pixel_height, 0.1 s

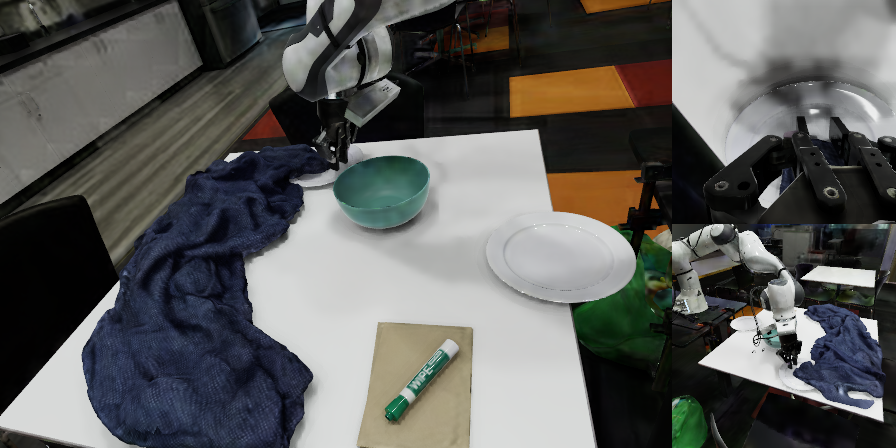R -94 441 826, -17 98 13, -61 0 -80, 28. Camera 465, -13 59 80, 98 22 0

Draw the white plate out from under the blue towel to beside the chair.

R340164016500500500500
